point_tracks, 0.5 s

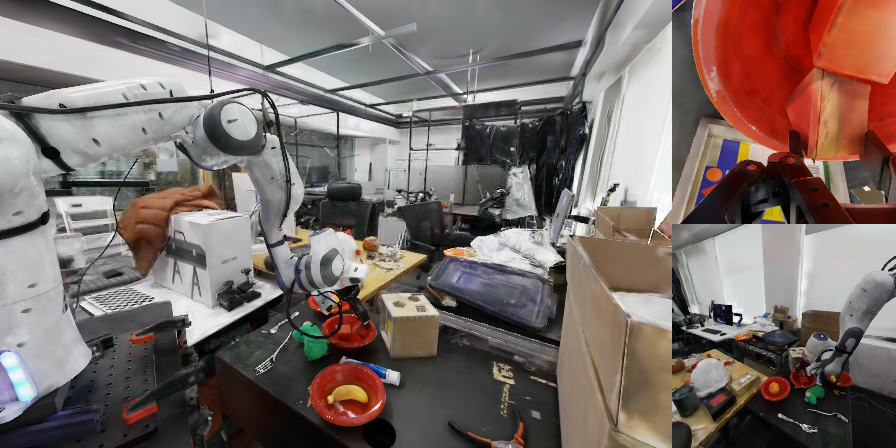R 89 318 872, 39 87 30, -33 -17 93, 43. Camera 558, 0 -98 -20
0: (349.7, 292.5, 0.836)
1: (367.7, 327.1, 0.843)
2: (359.6, 317.2, 0.901)

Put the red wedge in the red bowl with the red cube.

0: (349.4, 292.4, 0.837)
1: (368.3, 328.1, 0.837)
2: (358.5, 316.1, 0.908)
